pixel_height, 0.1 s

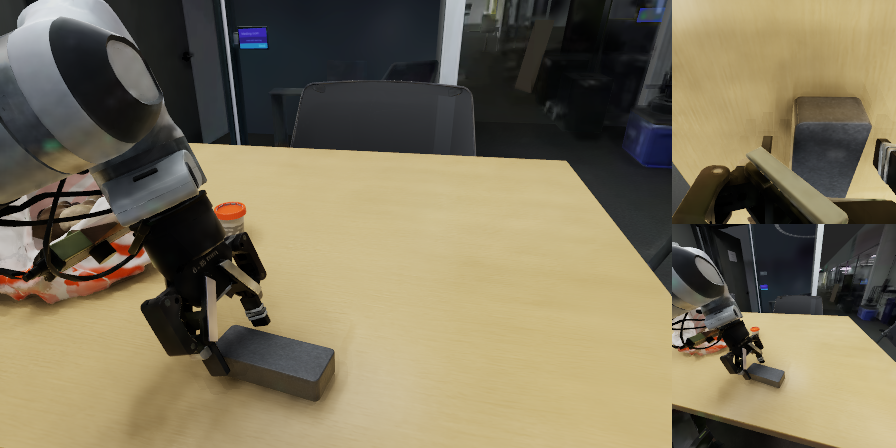R -105 325 364, 35 93 -14, 37 0 93, 76. Camera 352, -1 45 89, 100 2 0

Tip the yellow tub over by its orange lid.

R242345027500500500500
